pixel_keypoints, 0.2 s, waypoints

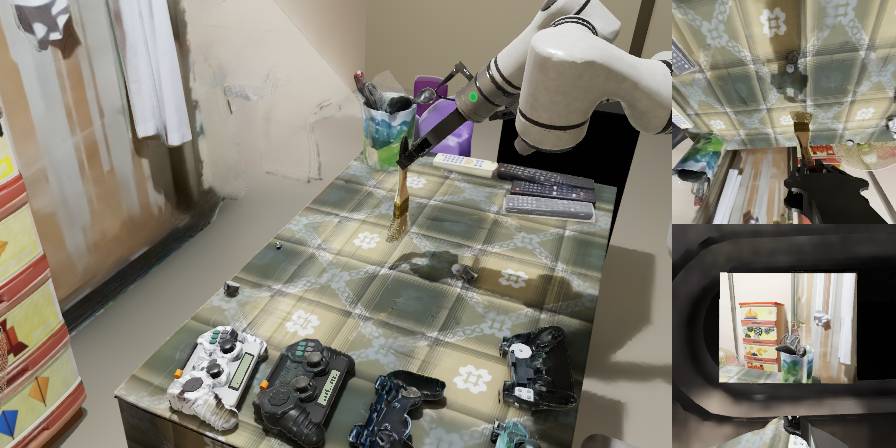R 337 -245 1336, -94 13 31, 20 -52 83, 66. L 115 -103 987, -53 44 73, -56 47 -69, 19. Camera 634, 0 -85 -52

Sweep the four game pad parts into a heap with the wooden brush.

L563353485506421479511412468
